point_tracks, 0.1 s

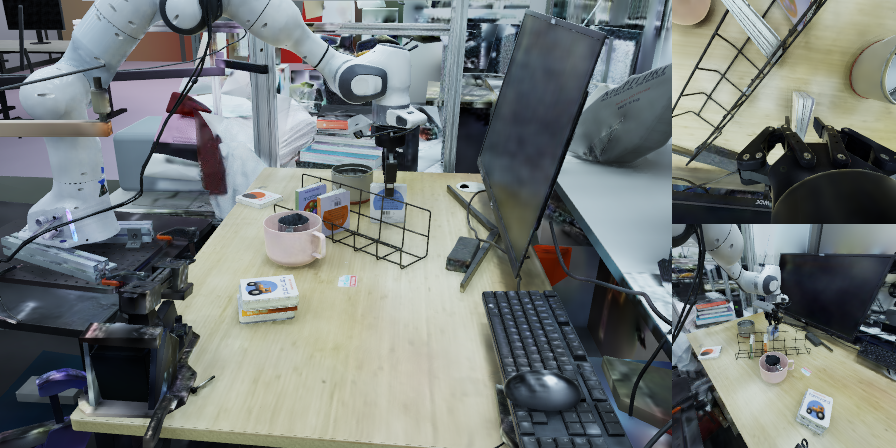R 130 -86 1465, 0 92 39, 2 -39 92, 47. Camera 569, 0 -92 -38
0: (390.3, 142.2, 1.419)
1: (389.4, 194.0, 1.434)
2: (387.6, 185.0, 1.496)

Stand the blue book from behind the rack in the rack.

0: (389.4, 142.9, 1.418)
1: (388.2, 194.7, 1.433)
2: (387.1, 185.7, 1.495)
